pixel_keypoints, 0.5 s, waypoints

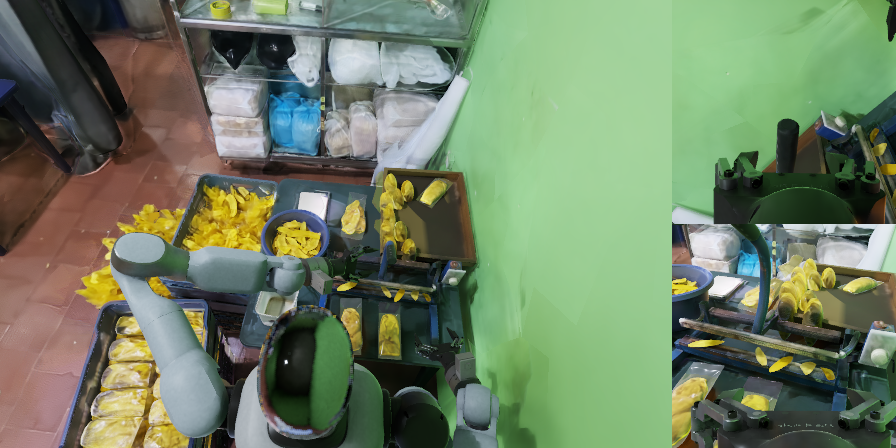R 297 336 1179, -16 -35 92, 98 -15 12, 103. L 119 112 1144, 84 -8 54, -13 93 34, 72. Camera 1387, 3 -56 -83

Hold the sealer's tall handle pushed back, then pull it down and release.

L504561501535570501539534504
